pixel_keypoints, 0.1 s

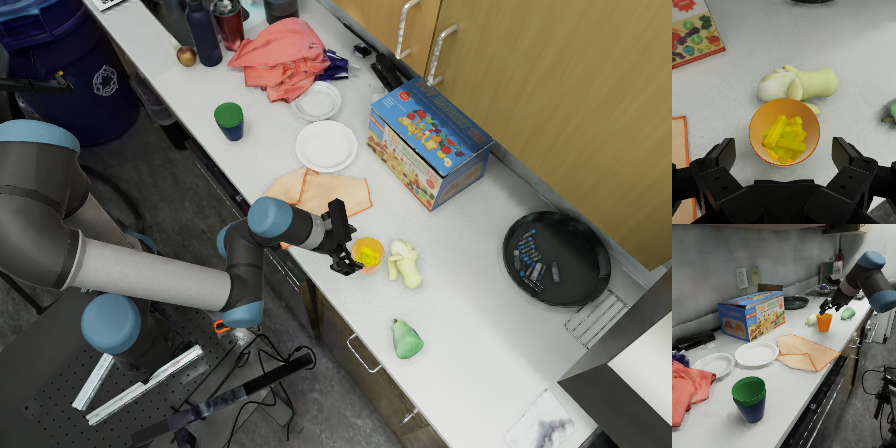R 47 57 1103, 62 25 74, 17 88 -44, 85. Camera 1120, 0 -45 -89

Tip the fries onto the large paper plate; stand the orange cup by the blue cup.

R486525519518511512526570512
